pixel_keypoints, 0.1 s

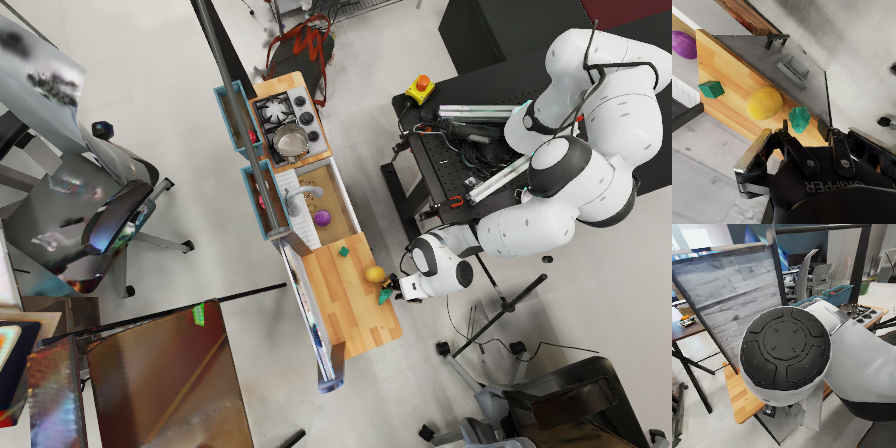R 191 234 1177, -42 30 85, 79 59 18, 57. Camera 1244, 0 -20 -98

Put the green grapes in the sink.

R576592500548591501562608500
